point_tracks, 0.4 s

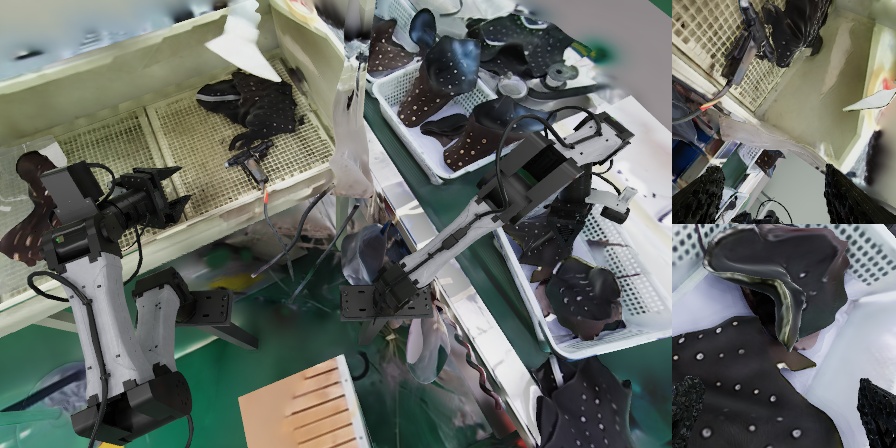R 533 19 795, 24 87 43, -66 47 -58, 93. L -308 -79 693, 41 -47 78, -10 -88 -47, 60. Camera 880, 0 -42 -91
0: (574.6, 183.3, 0.743)
1: (578.3, 220.7, 0.828)
2: (564.6, 244.8, 0.762)
10: (126.5, 210.7, 0.599)
11: (173.3, 164.6, 0.674)
12: (185.9, 202.4, 0.712)

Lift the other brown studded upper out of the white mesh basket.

0: (578.7, 191.0, 0.748)
1: (578.8, 231.1, 0.824)
2: (569.2, 248.6, 0.774)
10: (126.6, 210.8, 0.599)
11: (173.3, 164.7, 0.674)
12: (185.9, 202.3, 0.712)
